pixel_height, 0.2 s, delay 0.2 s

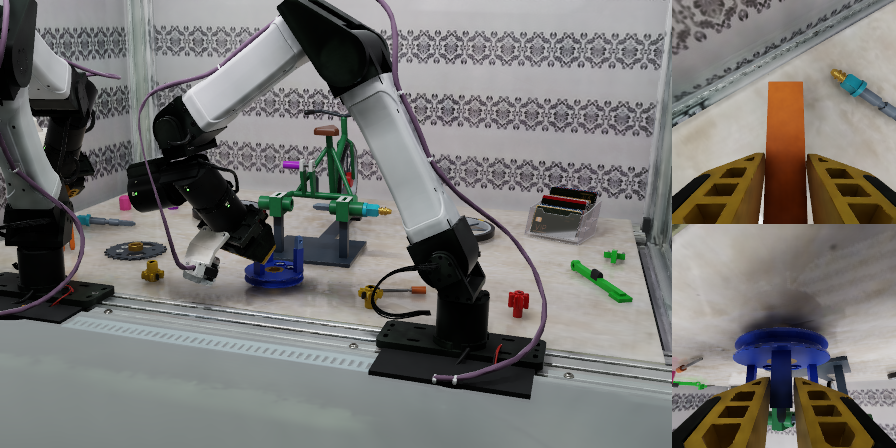R -112 342 1069, 41 77 49, -75 -2 66, 14. L -492 308 1283, -40 78 48, 77 0 64, 26. Camera 398, 0 27 96, 100 -1 0

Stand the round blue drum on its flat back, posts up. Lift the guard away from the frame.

R258255056500500500486 L048192098502497503474
